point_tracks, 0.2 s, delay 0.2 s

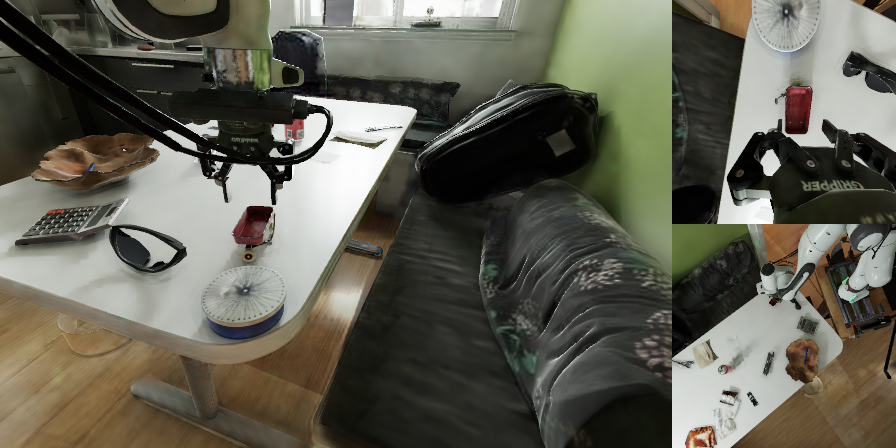R -137 -40 530, -5 86 50, -100 -6 -1, 72. Camera 317, 3 -86 -51
0: (244.9, 124.1, 0.470)
1: (279.6, 200.8, 0.530)
2: (223.2, 197.6, 0.530)

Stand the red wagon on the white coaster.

0: (249.4, 143.3, 0.486)
1: (284.0, 214.9, 0.547)
2: (229.6, 212.4, 0.548)
